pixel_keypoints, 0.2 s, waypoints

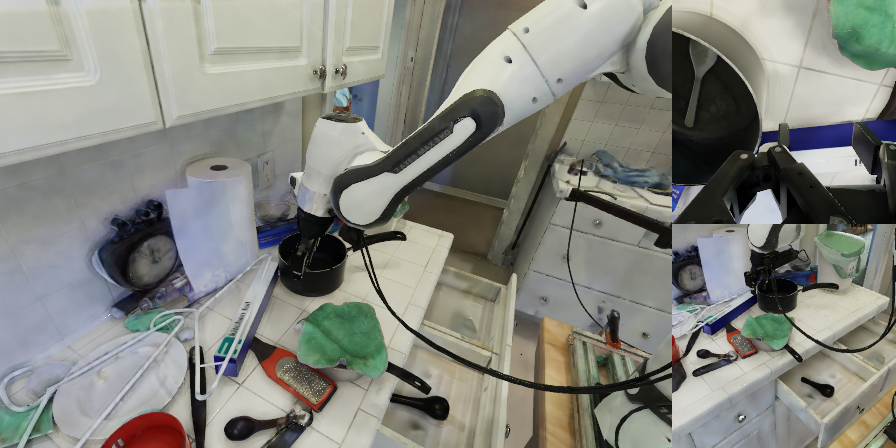R -76 97 723, -25 79 55, -26 50 -83, 53. Camera 598, 6 -85 -52

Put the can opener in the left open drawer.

R478520430470571438465607431
